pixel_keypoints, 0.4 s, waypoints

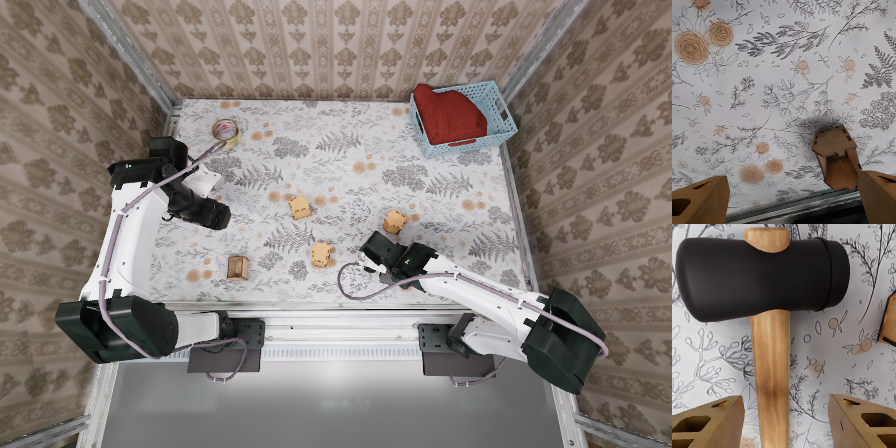R 157 105 802, 8 4 100, 25 -97 2, 41. L -312 -16 721, 2 26 97, 96 26 -9, 66. Camera 850, 1 -33 -94

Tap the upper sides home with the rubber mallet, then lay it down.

R560566541552573535557546535 L348466500391498499357483500
